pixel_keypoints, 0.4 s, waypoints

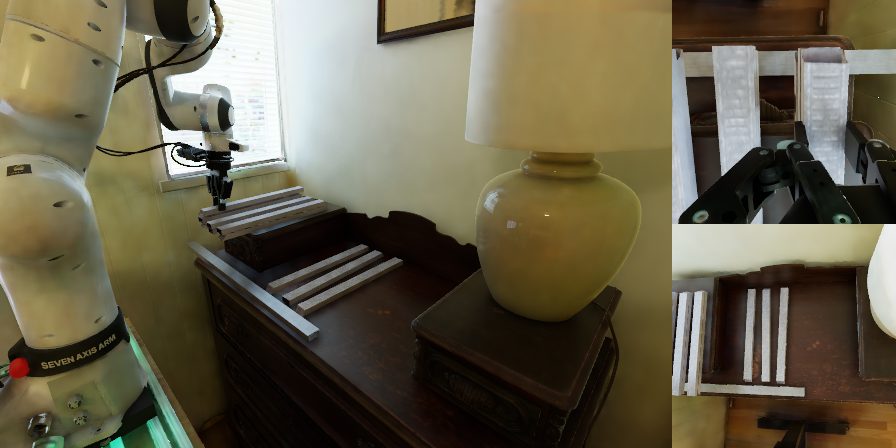R -362 -56 1024, -7 96 26, -69 -24 69, 32. Camera 463, -1 -94 -35

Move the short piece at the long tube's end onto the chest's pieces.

R384415499385475510383472488
